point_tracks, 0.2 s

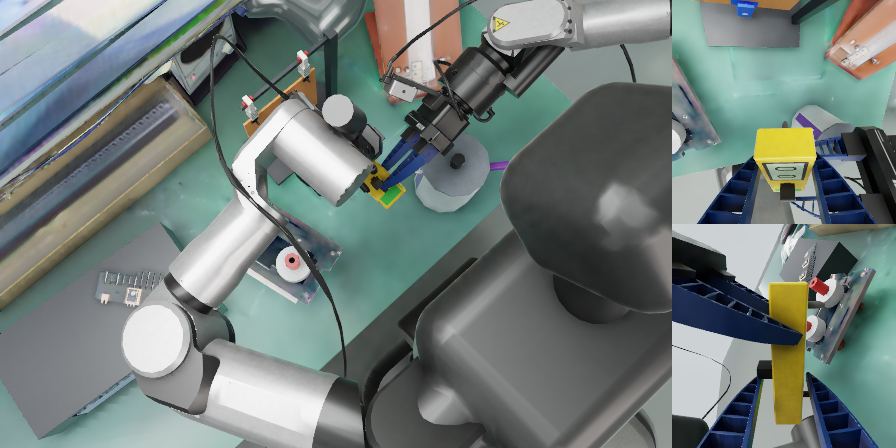R 79 -71 1001, -69 71 17, -16 -38 91, 42. L 31 -95 980, 20 -6 98, 69 -71 -18, 44. Camera 1202, 0 -19 -98
0: (440.0, 123.3, 0.981)
1: (390.7, 185.3, 0.973)
2: (381.6, 173.0, 1.030)
10: (340.8, 159.2, 0.863)
11: (370.1, 147.5, 0.974)
12: (341.6, 177.3, 0.986)

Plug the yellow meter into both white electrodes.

0: (440.8, 122.9, 0.982)
1: (391.5, 184.8, 0.974)
2: (382.3, 172.4, 1.032)
10: (340.7, 159.4, 0.863)
11: (360.1, 157.9, 0.978)
12: (351.2, 167.2, 0.982)
